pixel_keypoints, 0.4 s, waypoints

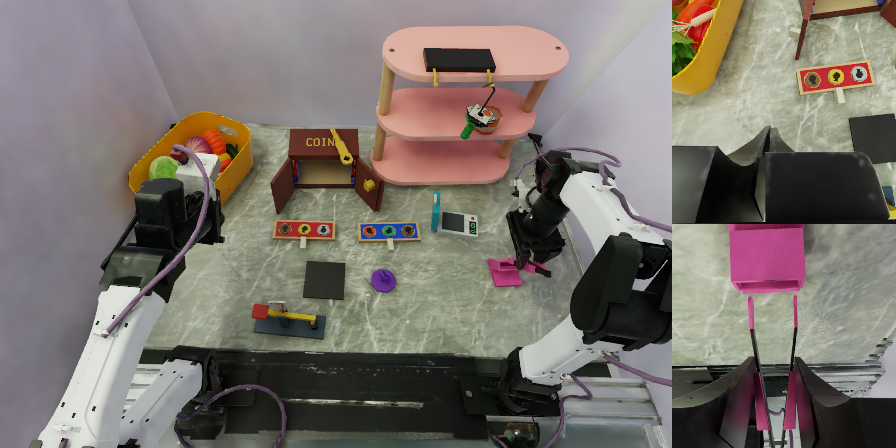R 415 81 829, 5 53 84, 100 -6 -2, 31. L -227 -15 742, 15 -43 89, 99 14 -10, 0. Camera 846, 1 -55 -83

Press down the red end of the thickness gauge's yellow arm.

R711519516677565509697564512 L354533500389490500379488500
